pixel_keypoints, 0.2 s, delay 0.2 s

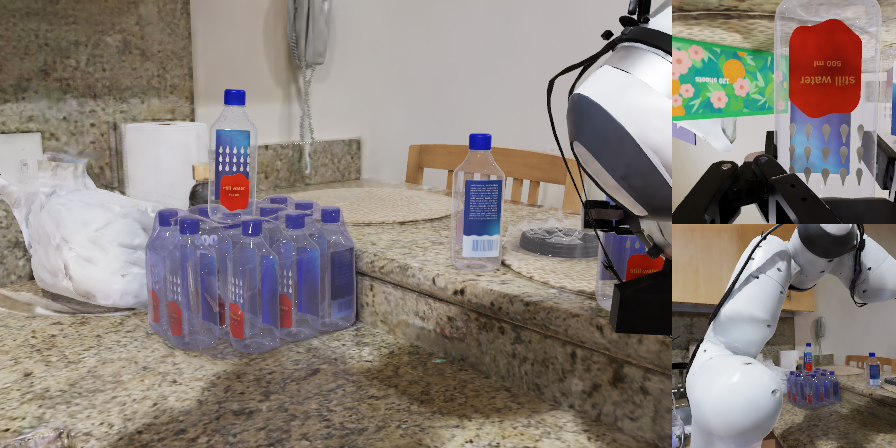R 316 -3 738, 15 5 99, -99 -4 16, 63. Camera 370, 0 -98 -21

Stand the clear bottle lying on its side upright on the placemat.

R832493499819503504775501495
